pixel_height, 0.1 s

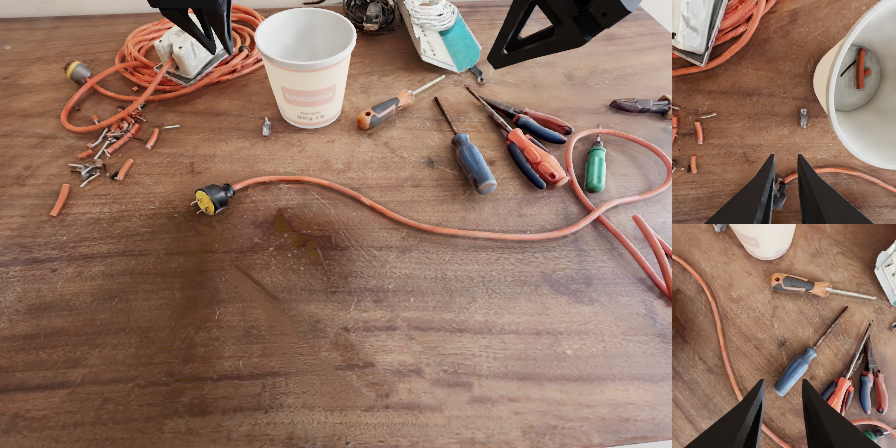R 164 161 284, -32 91 28, 66 0 75, 29. L -139 204 367, 2 99 15, 100 -2 -3, 18. Base. Camera 340, 0 87 50, 100 0 0

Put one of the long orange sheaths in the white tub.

R509048179500500500502 L199055129498498500505 B500500500
